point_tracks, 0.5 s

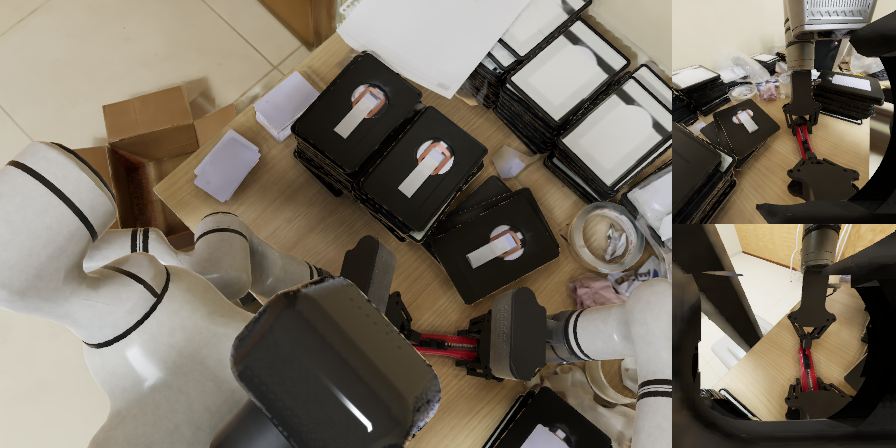R 178 168 989, -48 22 85, 11 -95 31, 34. L 101 151 978, 68 38 62, -24 92 -30, 0. Camera 1011, 0 -31 -95
0: (530.3, 341.2, 0.887)
1: (466.7, 368.7, 0.981)
2: (468.9, 329.0, 0.997)
10: (351.5, 309.4, 0.903)
11: (410.2, 344.2, 0.975)
12: (413.3, 329.7, 0.981)

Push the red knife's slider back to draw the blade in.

0: (530.3, 341.0, 0.886)
1: (467.5, 355.9, 0.986)
2: (468.3, 341.1, 0.992)
10: (353.0, 310.9, 0.905)
11: (411.7, 345.8, 0.976)
12: (414.8, 331.3, 0.982)
